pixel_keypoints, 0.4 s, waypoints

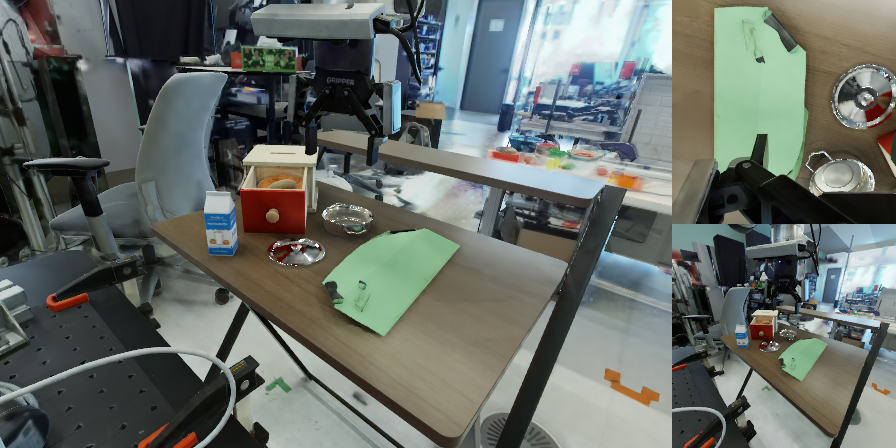R 6 -87 495, -4 90 43, -89 -23 41, 89. Camera 302, 4 -91 -41

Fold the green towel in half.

R506258491538412495469394492
